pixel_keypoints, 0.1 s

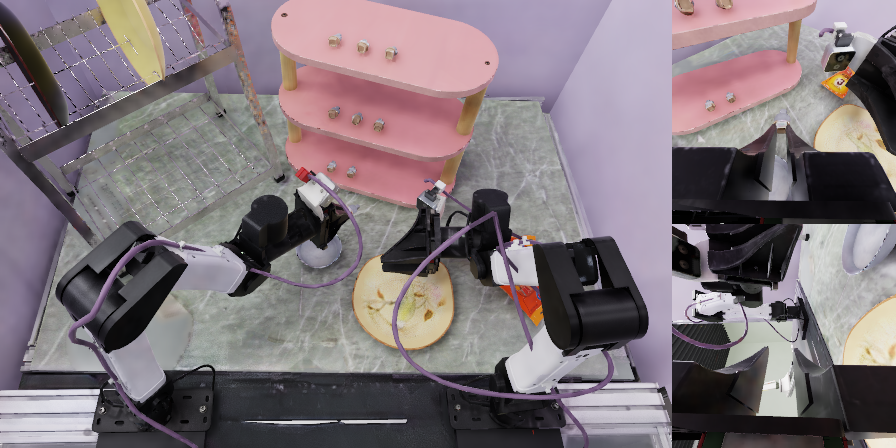R 93 64 897, -99 -1 12, 10 48 87, 31. L 14 -22 957, 77 -45 45, 63 64 -43, 13. Camera 947, 1 -51 -86

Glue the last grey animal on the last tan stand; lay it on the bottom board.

R625568491555559488555579493 L487513538519461565507454556
